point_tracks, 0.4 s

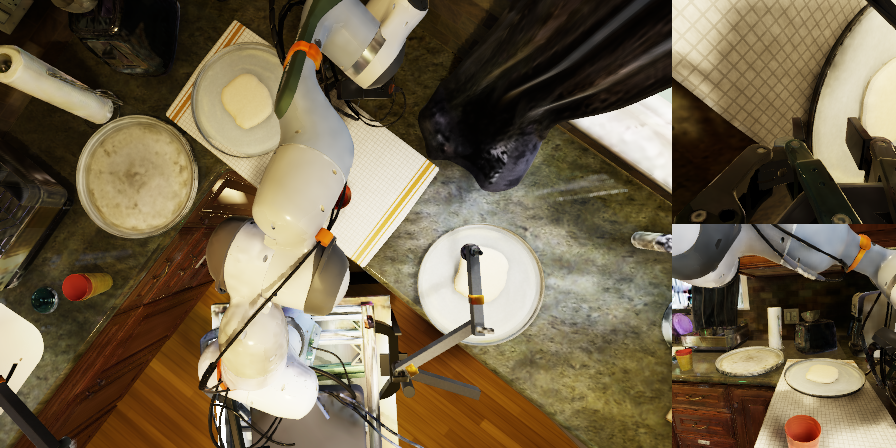R -31 -358 800, -46 6 88, -86 20 -47, 33. Camera 900, -7 -1 -100
0: (347.1, 61.9, 0.694)
1: (333.0, 86.1, 0.813)
2: (315.1, 85.8, 0.788)

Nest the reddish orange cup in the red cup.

0: (350.3, 97.4, 0.670)
1: (344.0, 112.5, 0.793)
2: (323.4, 121.0, 0.775)
